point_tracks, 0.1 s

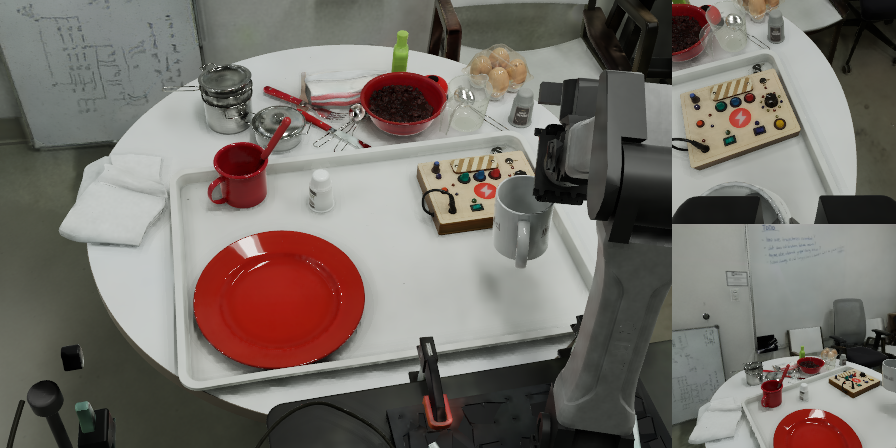R 302 -36 1076, 13 -4 99, 99 11 -13, 6. Camera 947, 0 -69 -73
0: (566.5, 198.7, 0.957)
1: (543.0, 197.3, 1.077)
2: (561.7, 199.2, 1.074)

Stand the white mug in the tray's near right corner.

0: (583.8, 209.6, 0.945)
1: (561.4, 197.5, 1.063)
2: (576.1, 199.3, 1.061)
